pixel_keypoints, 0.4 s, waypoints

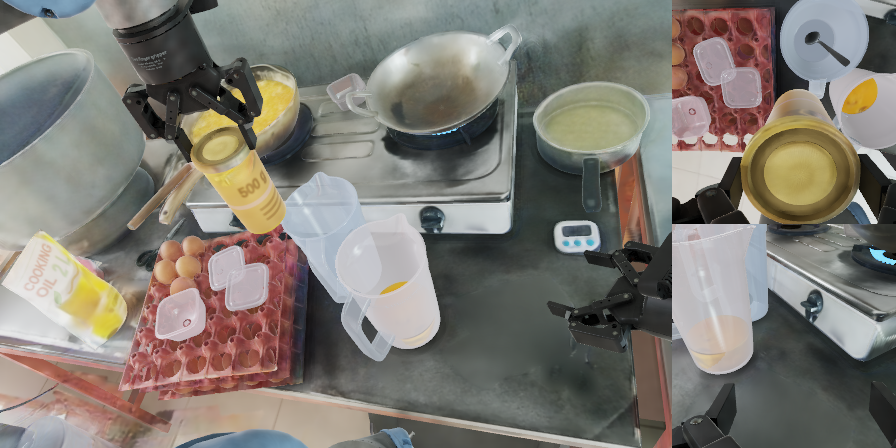R 312 77 644, -49 -12 86, 66 -70 28, 88. L -139 -91 579, 25 65 72, 97 -16 -19, 75. Camera 778, -31 -60 -74

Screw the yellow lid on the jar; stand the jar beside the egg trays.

R826620500710627501749545499 L219291584310396581253424560
